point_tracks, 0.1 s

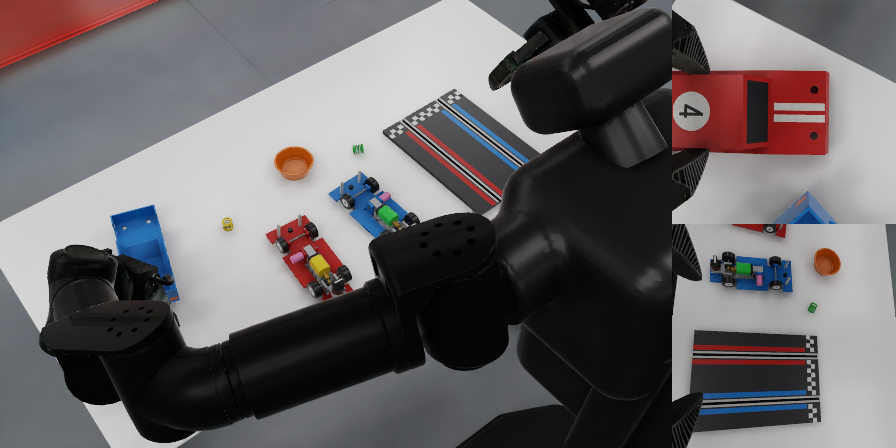R 284 -229 1349, -37 43 82, 74 -39 54, 96. L -281 225 1267, 1 63 78, 41 -71 57, 64. Camera 1170, -1 -62 -78
0: (548.1, 42.8, 1.251)
1: (483.5, 97.5, 1.318)
2: (527.0, 77.0, 1.381)
10: (141.5, 326.9, 1.174)
11: (171.0, 345.8, 1.291)
12: (142.2, 389.4, 1.243)

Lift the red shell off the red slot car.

0: (548.0, 42.9, 1.251)
1: (483.4, 97.6, 1.318)
2: (526.9, 77.0, 1.381)
10: (141.5, 326.9, 1.174)
11: (169.6, 348.0, 1.289)
12: (143.8, 387.1, 1.246)
